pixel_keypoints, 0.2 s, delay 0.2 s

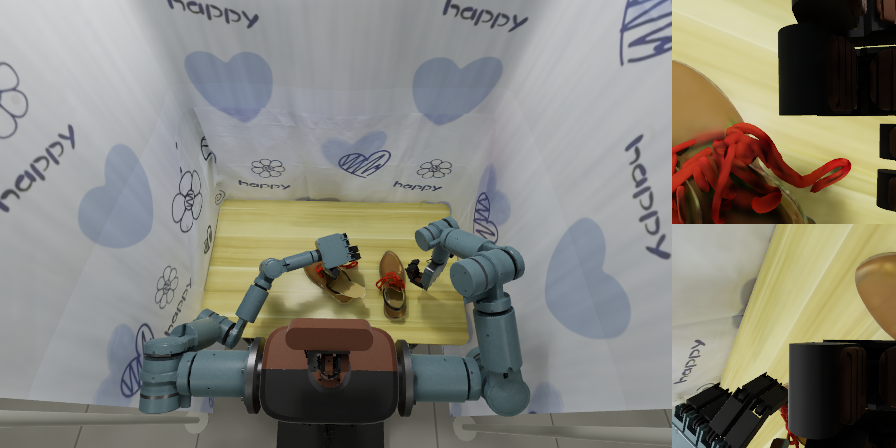R 276 106 1252, -63 -53 57, 24 -83 -50, 143, tips -78 -43 124, -125 -203 92, -99 -215 89, -14 -81 61, 6 -92 53. L 17 141 1317, -21 34 92, 73 -57 38, 57, tips -74 72 109, -82 138 115, -59 151 113, -12 83 61, 8 92 53. Camera 1360, 1 -48 -88

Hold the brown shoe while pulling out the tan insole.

R606577500571574502588515498t500500500i500500500m500500500r500500500l500500500 L505544502507547506489576494t499494504i492518500m493518499r500500500
